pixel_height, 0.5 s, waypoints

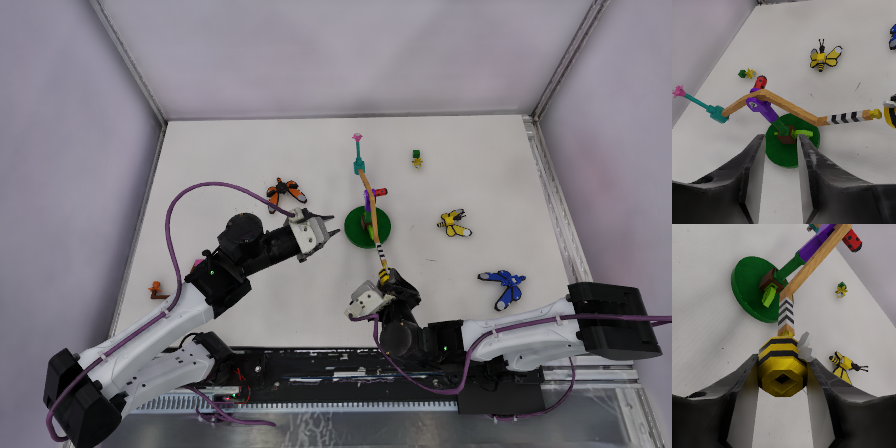R 83 822 313, -34 18 92, 68 -64 37, 34. L -30 701 379, 87 12 48, 41 36 -84, 24. Camera 968, -3 88 48, 100 3 0

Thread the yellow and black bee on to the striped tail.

R387277144501501500466 L332225267500500500499
